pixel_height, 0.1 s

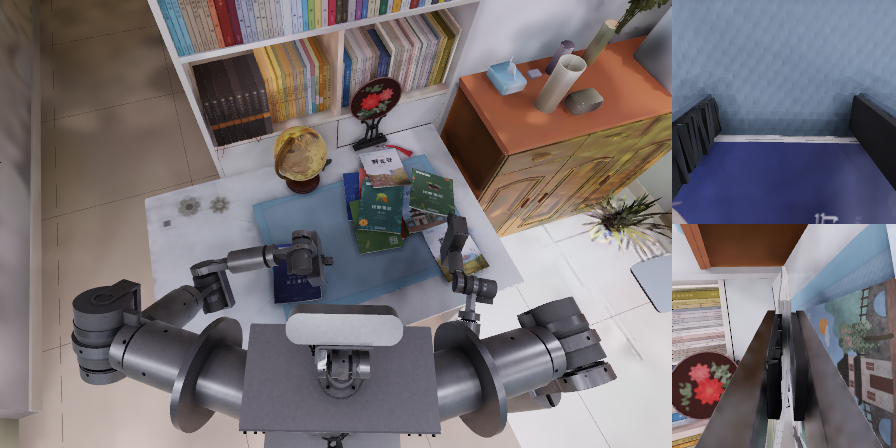R 436 1218 675, 14 32 94, -5 95 -31, 4. L -18 1331 511, 20 98 2, 11 -1 -99, 69. Camera 1358, 2 88 47, 100 -2 0

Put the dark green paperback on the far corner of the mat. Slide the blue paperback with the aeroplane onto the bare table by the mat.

R434219139500491500496 L315270026500500502499
